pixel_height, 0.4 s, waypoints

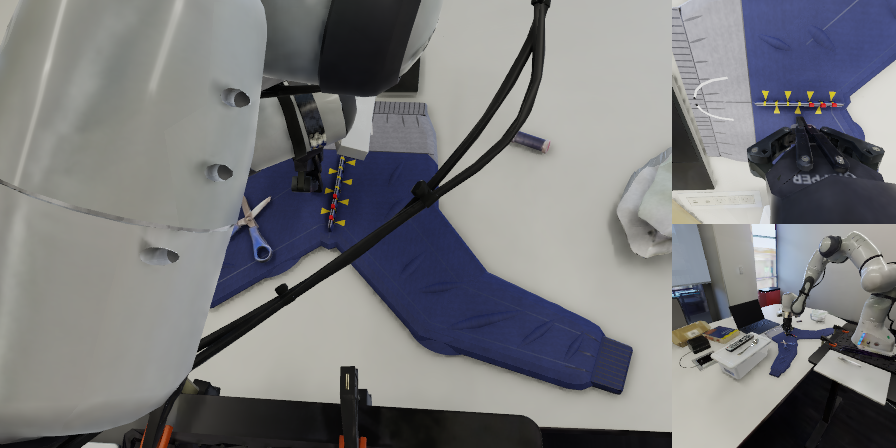R -138 816 575, 0 100 0, -14 0 -99, 1. Camera 850, -11 85 52, 99 13 0

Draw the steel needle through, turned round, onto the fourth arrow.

R317185032500501500499
